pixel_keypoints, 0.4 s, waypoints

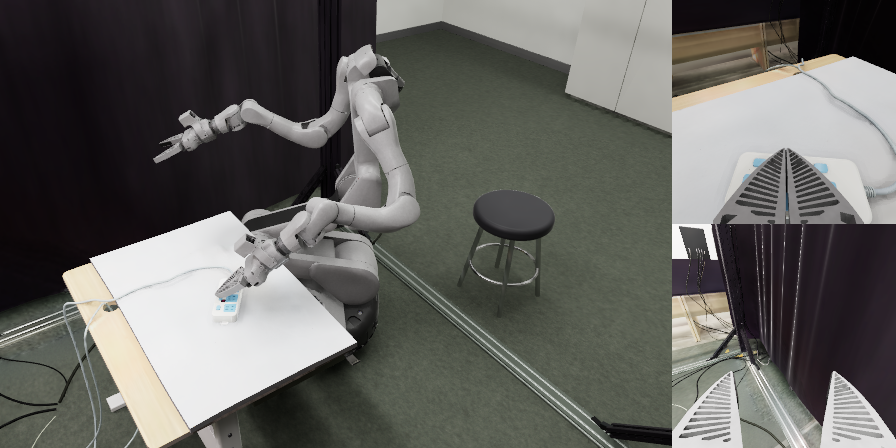R -692 -283 2322, -91 37 19, -7 -57 82, 119. L -336 202 1717, -76 57 30, -9 -56 83, 0. Base. Camera 1187, 0 -83 -56

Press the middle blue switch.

L417572504386602503386609503 B500500500
